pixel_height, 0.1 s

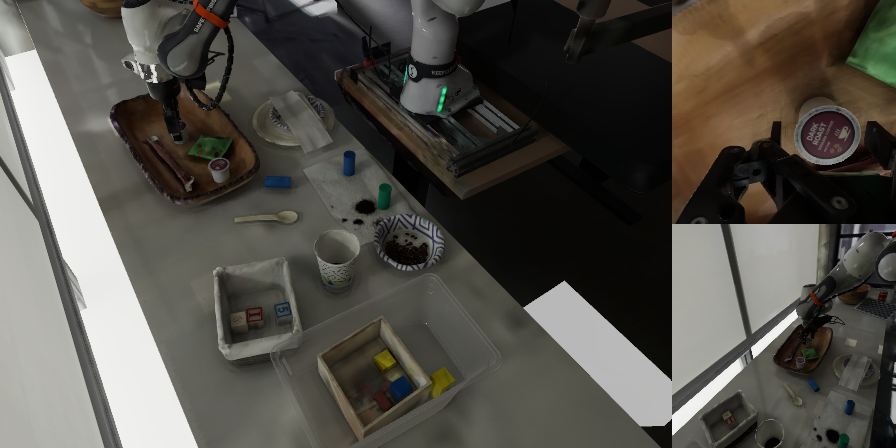R -411 824 1033, -1 100 2, 24 2 -97, 72. Camera 871, 0 76 65, 100 0 0

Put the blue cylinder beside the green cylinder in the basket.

R187118103498504499495
